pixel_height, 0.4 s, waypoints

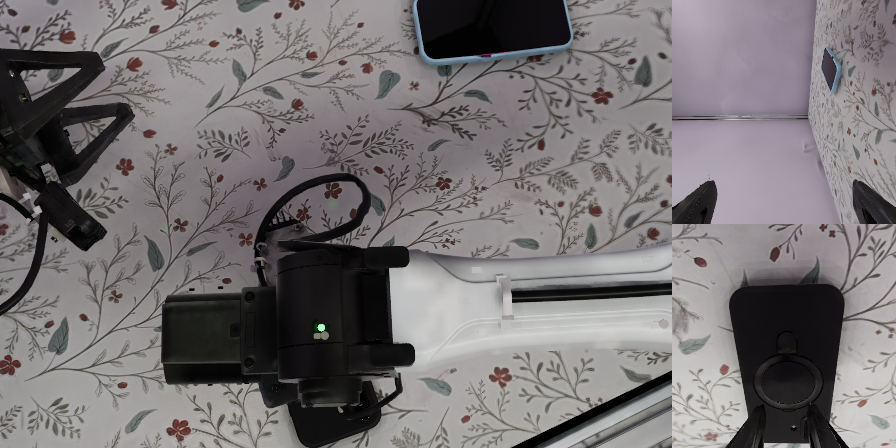R -13 698 73, -4 100 4, 95 3 32, 27. L -181 611 269, 90 0 44, 0 100 1, 94. Camera 746, 1 97 26, 100 -1 0

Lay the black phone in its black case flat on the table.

R316356047501499500556 L103093135500500500501
